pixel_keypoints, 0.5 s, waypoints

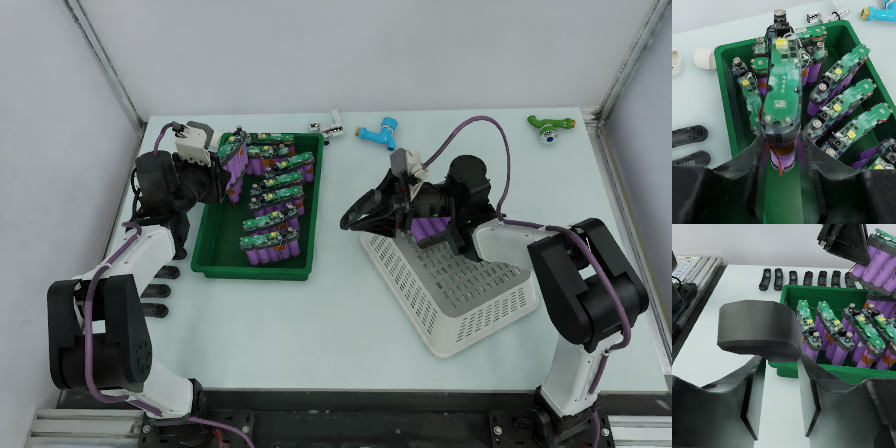R 36 -12 899, -100 6 0, -5 -85 53, 26. L -228 -102 1014, 32 -59 74, 95 24 -22, 21. Camera 963, -6 -54 -84

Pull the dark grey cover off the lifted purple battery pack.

R586490507519506516518492501 L351466488390414487380410483
